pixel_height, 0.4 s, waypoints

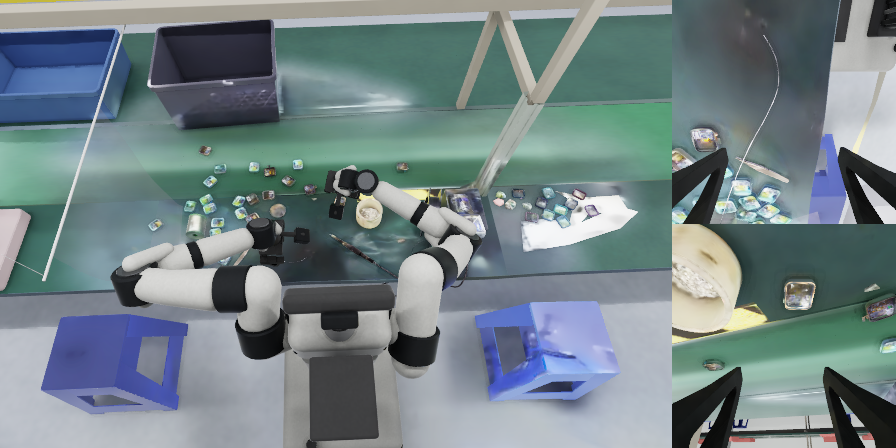R 20 1078 689, 10 90 41, -97 0 25, 65. L -194 1088 471, 0 100 -2, 5 -2 -100, 89. Camera 1202, -1 89 46, 100 1 0

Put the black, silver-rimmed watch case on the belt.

R340191087501500499494
